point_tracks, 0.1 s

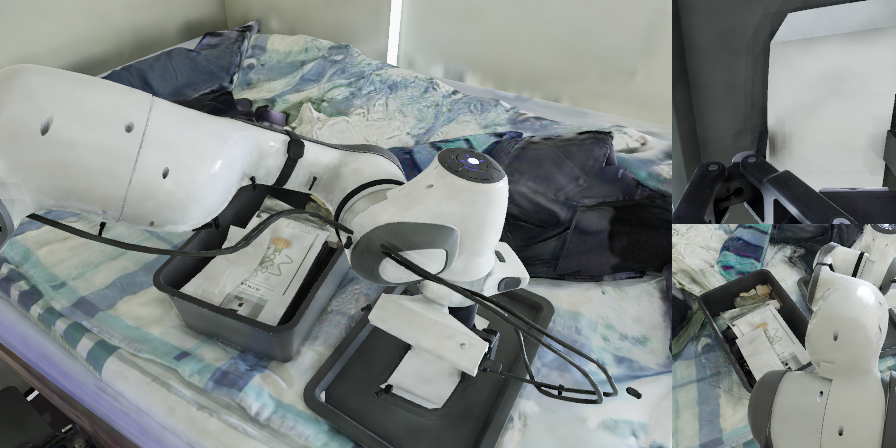R 152 201 687, 3 77 63, -81 -35 47, 80. Camera 657, 0 -76 -65
0: (447.8, 305.5, 0.611)
1: (470.1, 376.1, 0.663)
2: (408.4, 343.2, 0.710)

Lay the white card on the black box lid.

0: (447.5, 304.8, 0.615)
1: (457.0, 366.5, 0.679)
2: (420.4, 347.1, 0.707)
